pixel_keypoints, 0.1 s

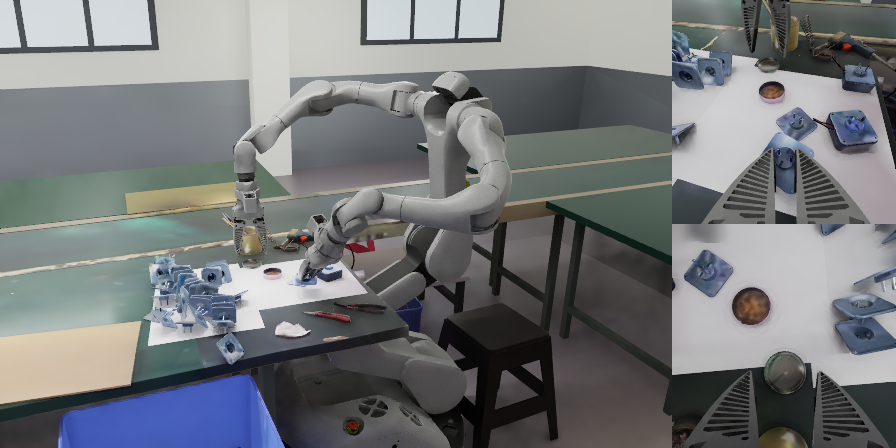R -283 92 2014, 4 98 21, -97 9 -23, 81. L -86 154 1804, -36 52 77, 84 -19 51, 25. Camera 827, 0 -94 -34

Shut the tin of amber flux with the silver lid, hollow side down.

R414496502433545502400550501 L486560504477585503467589505
